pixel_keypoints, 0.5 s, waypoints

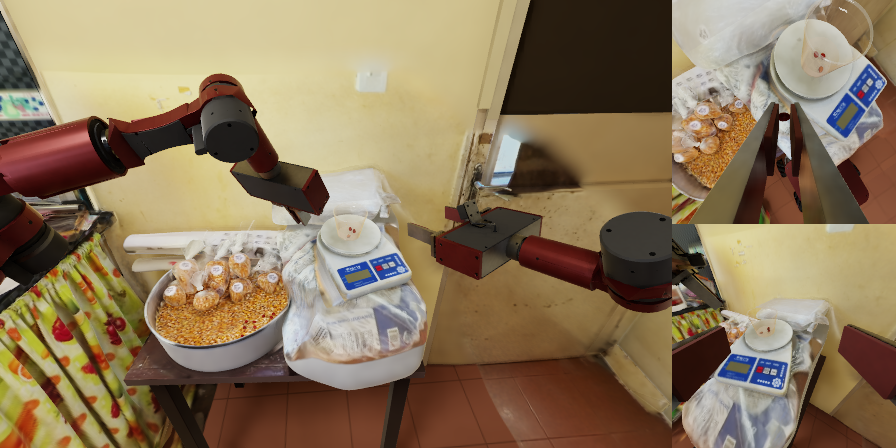R 177 -4 581, -55 -25 80, 82 -32 47, 91. L -68 -14 644, 27 51 82, 86 26 -44, 9. Base. Camera 697, -1 -84 -55

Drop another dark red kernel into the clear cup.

R659525500574513498617482502 L489427573512477567504473563 B500500498
